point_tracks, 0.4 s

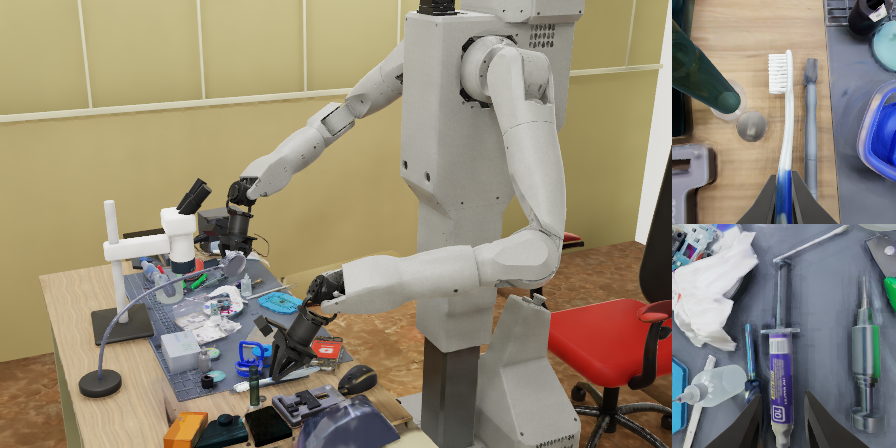R -288 121 2142, -13 98 -17, -72 2 69, 26. L -130 324 1661, -53 85 8, -39 -32 86, 10. Camera 908, 0 -94 -34
0: (238.6, 225.2, 2.162)
1: (237.2, 267.8, 2.127)
2: (226.7, 267.4, 2.158)
10: (304.9, 328.1, 1.652)
11: (273.4, 371.6, 1.673)
12: (277.8, 378.3, 1.648)

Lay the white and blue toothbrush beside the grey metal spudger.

0: (239.2, 225.7, 2.164)
1: (237.6, 268.2, 2.129)
2: (227.2, 267.7, 2.161)
10: (304.6, 335.4, 1.653)
11: (273.3, 379.2, 1.672)
12: (276.7, 384.6, 1.652)
